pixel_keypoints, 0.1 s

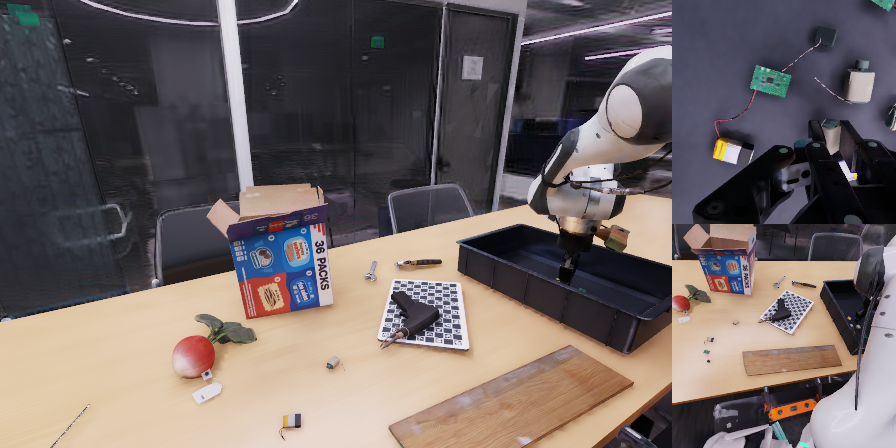R 636 173 910, 2 95 31, -68 24 -70, 19. Camera 506, -2 -95 -32

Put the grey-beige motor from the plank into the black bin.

R735535506726592499726596514
